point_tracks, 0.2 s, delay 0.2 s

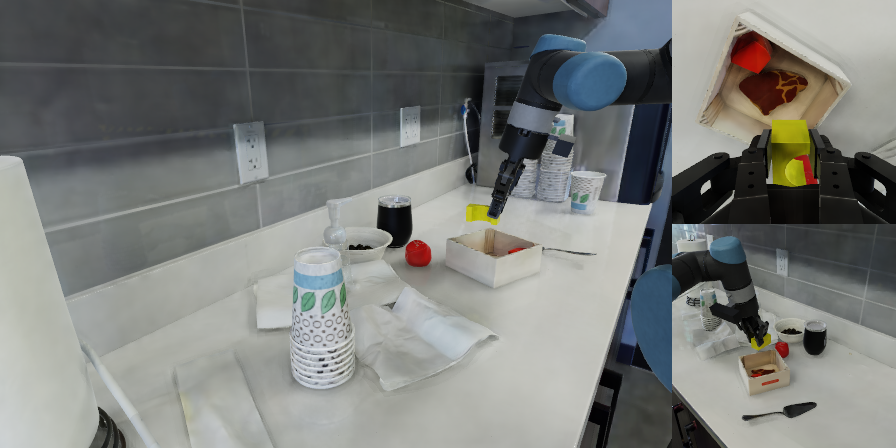R 314 -34 782, -18 88 43, -52 28 -81, 28. Camera 368, -4 -95 -31
0: (520.8, 146.9, 0.730)
1: (499.6, 203.4, 0.801)
2: (494.9, 209.6, 0.762)

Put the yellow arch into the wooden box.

0: (522.9, 147.9, 0.731)
1: (500.3, 205.9, 0.791)
2: (498.3, 208.5, 0.775)
